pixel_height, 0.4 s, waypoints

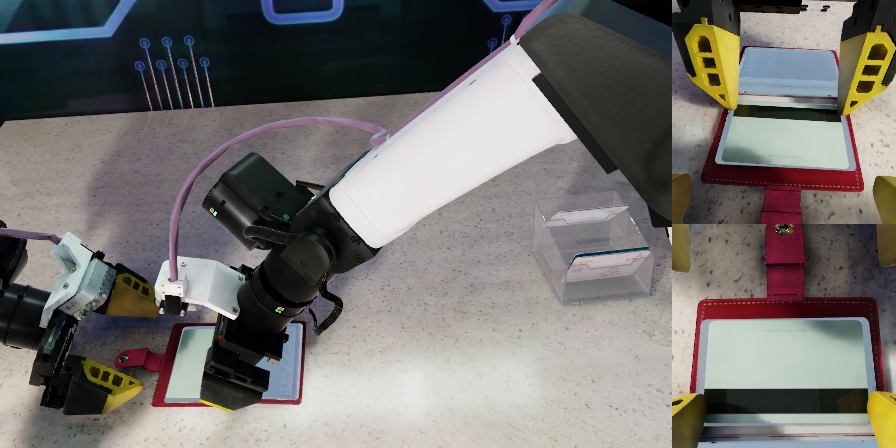R -137 480 347, -59 81 0, 0 0 100, 84. L -216 464 349, 88 47 3, 4 -1 -100, 95. Camera 495, -2 66 75, 100 4 0

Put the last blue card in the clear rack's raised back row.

R219352023499499505497 L144344030501499500501
